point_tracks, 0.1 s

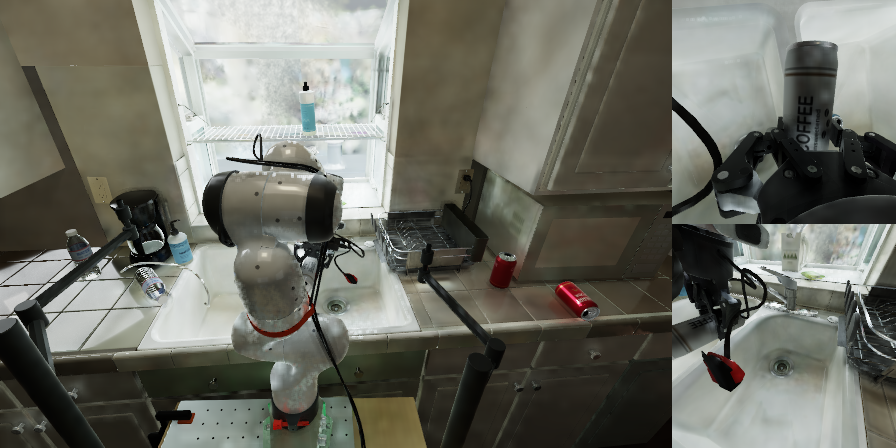R -92 165 1053, -23 92 32, -97 -24 1, 58. Camera 735, 0 -88 -48
0: (316.3, 240.8, 1.015)
1: (320.1, 275.4, 1.053)
2: (297.9, 269.7, 1.054)

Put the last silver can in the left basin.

0: (301.1, 241.4, 1.007)
1: (305.9, 276.1, 1.045)
2: (283.7, 270.3, 1.049)
